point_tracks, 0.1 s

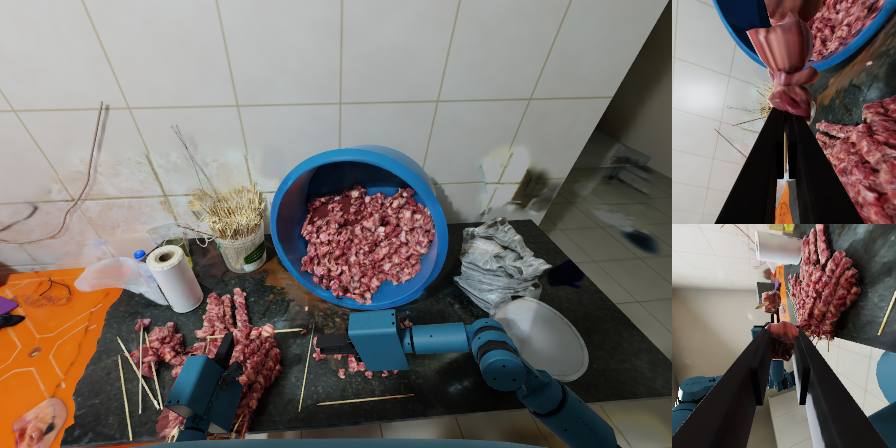R -22 240 577, -94 17 29, 31 75 58, 16. L -232 252 636, 8 -63 77, 33 75 58, 2. Base. Camera 798, 1 -77 -63
0: (384.8, 341.6, 0.542)
1: (321.8, 340.2, 0.567)
2: (327.9, 349.5, 0.587)
10: (206.8, 399.6, 0.543)
11: (232.6, 342.0, 0.642)
12: (227.1, 336.7, 0.629)
base: (0.000, 0.000, 0.000)

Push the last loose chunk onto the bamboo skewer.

0: (381.7, 335.5, 0.543)
1: (320.3, 335.5, 0.573)
2: (324.0, 341.2, 0.585)
10: (206.9, 399.5, 0.543)
11: (232.3, 341.7, 0.641)
12: (227.4, 336.9, 0.630)
